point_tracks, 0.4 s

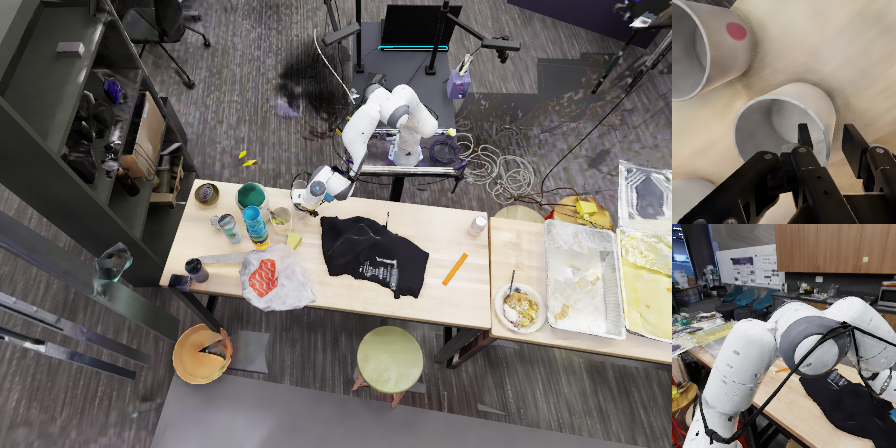R -147 -72 2109, -20 22 95, 61 79 -5, 29. Camera 1897, 0 -47 -88
0: (309.6, 202.7, 1.994)
1: (303.0, 205.3, 2.110)
2: (309.1, 213.2, 2.108)

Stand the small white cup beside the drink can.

0: (308.1, 204.7, 2.010)
1: (301.5, 207.1, 2.126)
2: (307.4, 215.0, 2.124)
